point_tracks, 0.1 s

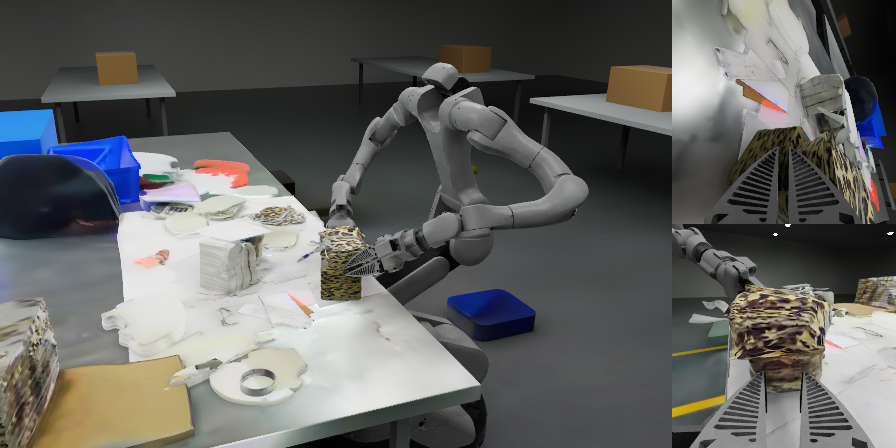R 15 96 1974, -1 62 -79, -100 -1 1, 46. L 39 133 1744, -78 38 49, -31 -92 22, 10. Camera 821, 0 -94 -34
0: (341.0, 230.5, 2.068)
1: (350.9, 253.7, 1.973)
2: (330.5, 253.5, 1.974)
10: (383.9, 255.5, 1.685)
11: (348.0, 265.6, 1.747)
12: (351.3, 275.2, 1.741)

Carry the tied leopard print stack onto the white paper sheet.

0: (342.1, 227.9, 2.083)
1: (352.0, 250.7, 1.988)
2: (331.9, 250.7, 1.989)
10: (386.2, 254.9, 1.670)
11: (349.7, 264.7, 1.732)
12: (353.2, 275.0, 1.726)
